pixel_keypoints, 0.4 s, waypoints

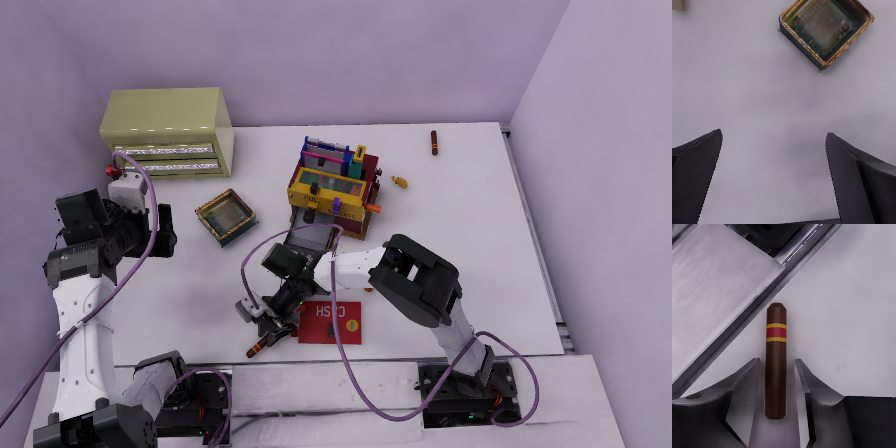R -159 256 937, -62 78 10, -69 -60 41, 29. L -373 23 843, 6 -29 95, 100 8 -4, 86. Camera 958, 1 -51 -86

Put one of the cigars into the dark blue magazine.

R463604480434671488428661476 L284549500344520500290512500
